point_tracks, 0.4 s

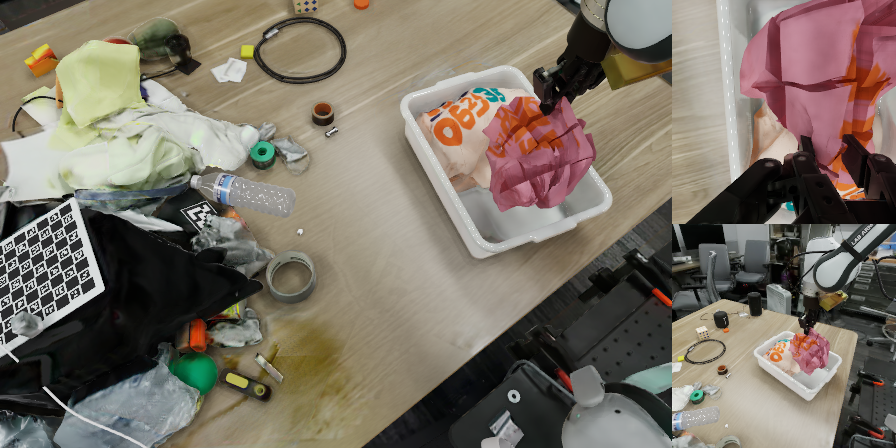R 342 -186 726, -1 47 88, -93 32 -18, 26. Camera 794, 0 -45 -89
0: (593.0, 42.4, 0.620)
1: (567.3, 100.8, 0.730)
2: (542.3, 109.0, 0.722)

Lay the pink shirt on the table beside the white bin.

0: (642.1, -10.8, 0.608)
1: (601.8, 58.1, 0.716)
2: (590.7, 61.7, 0.713)
